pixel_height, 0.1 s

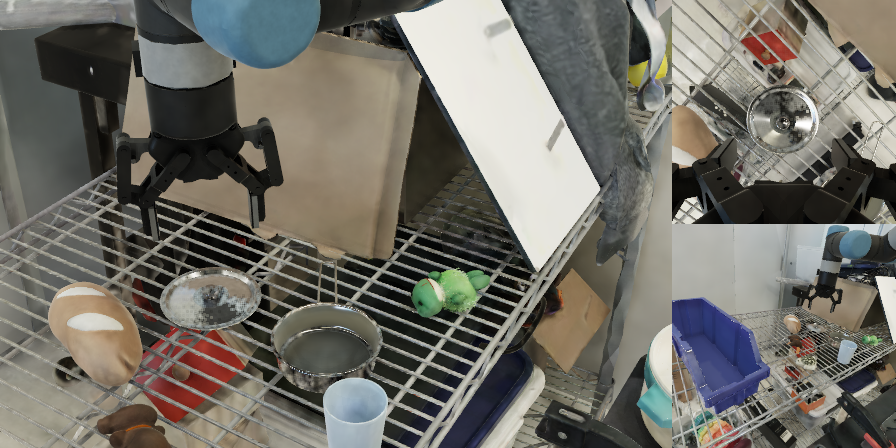R -122 468 701, 1 100 0, 98 -1 21, 85. Camera 558, 0 55 83, 100 0 0

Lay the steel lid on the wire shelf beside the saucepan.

R203218097501500501499
